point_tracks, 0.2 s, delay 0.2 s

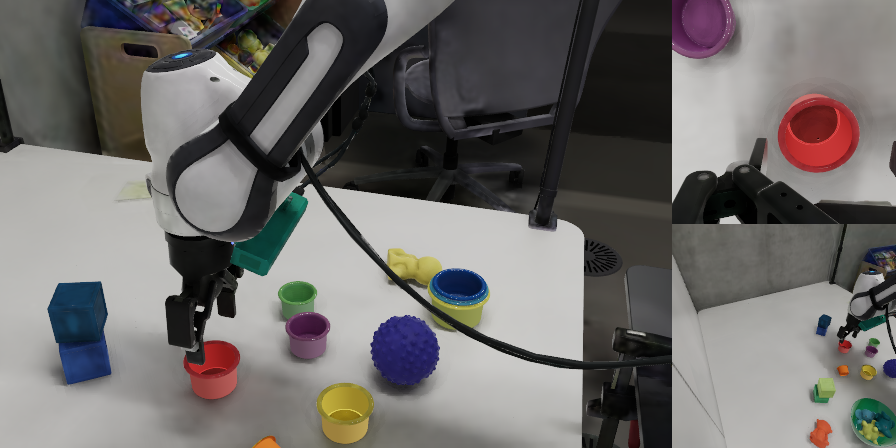R -147 137 865, 0 85 52, -28 50 -82, 87. Camera 646, 0 -85 -52
0: (203.2, 254.7, 0.803)
1: (230.8, 311.4, 0.909)
2: (193.5, 368.1, 0.821)

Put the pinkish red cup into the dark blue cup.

0: (200.5, 259.3, 0.809)
1: (228.3, 315.0, 0.915)
2: (190.8, 372.0, 0.827)
